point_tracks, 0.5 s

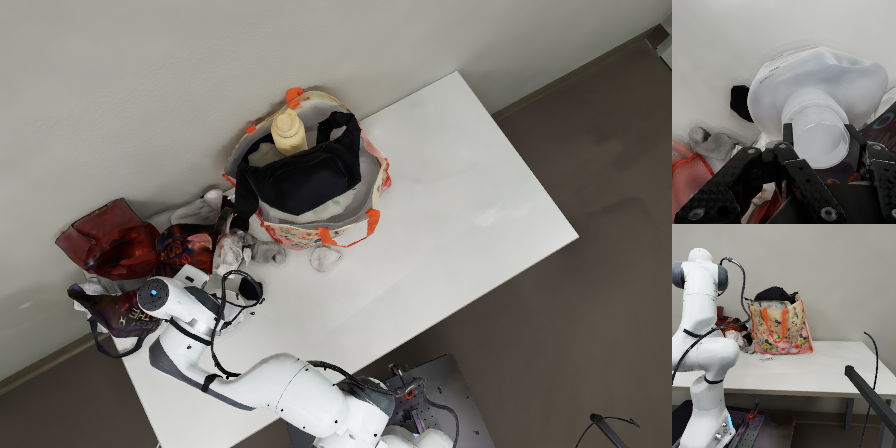R -369 228 1290, 0 25 97, -96 26 -7, 46. Camera 1599, 0 -26 -97
0: (186.5, 304.1, 1.174)
1: (211.8, 304.9, 1.292)
2: (188.0, 311.6, 1.288)

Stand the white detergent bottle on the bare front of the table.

0: (195.4, 309.0, 1.126)
1: (213.9, 311.9, 1.242)
2: (204.1, 313.4, 1.241)
